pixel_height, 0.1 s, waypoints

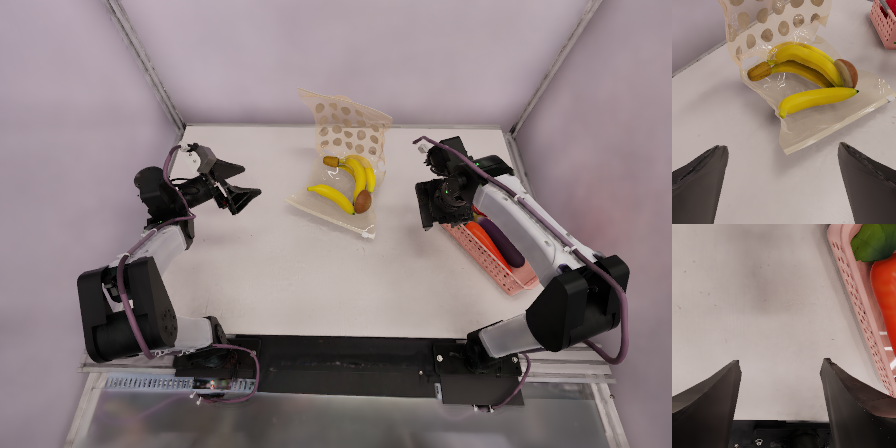R 245 691 403, 4 94 35, 99 -8 12, 57. L -215 622 487, 81 1 58, 58 -1 -81, 80. Camera 838, 0 87 50, 100 1 0

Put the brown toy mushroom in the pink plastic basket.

R425217157501507499499 L246178216499500500501
